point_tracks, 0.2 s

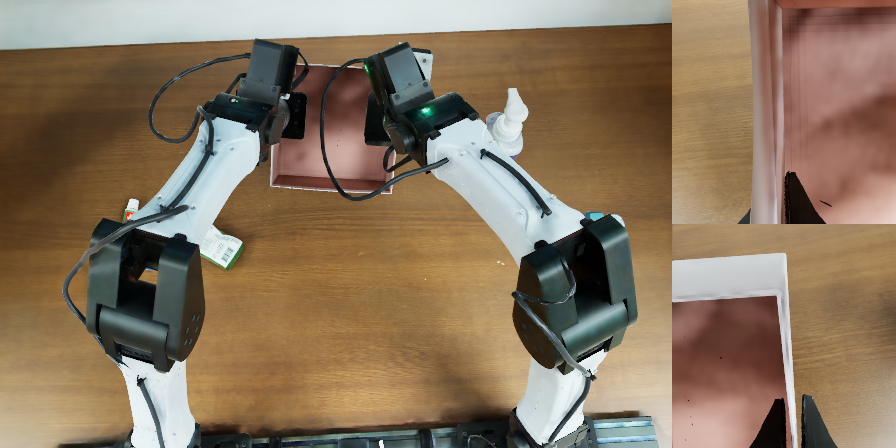R 94 -170 870, 0 -28 96, 99 10 2, 7. L -94 -183 891, 1 -28 96, 100 7 1, 4. Camera 899, 0 -36 -93
0: (404.6, 123.6, 0.755)
1: (387.2, 114.6, 0.869)
2: (404.5, 116.4, 0.870)
10: (268.2, 116.7, 0.776)
11: (284.9, 110.2, 0.891)
12: (270.2, 109.1, 0.891)

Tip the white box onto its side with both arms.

0: (407.7, 119.5, 0.766)
1: (393.6, 92.0, 0.868)
2: (406.5, 92.0, 0.868)
10: (270.2, 119.1, 0.768)
11: (284.3, 91.7, 0.871)
12: (271.5, 91.7, 0.871)
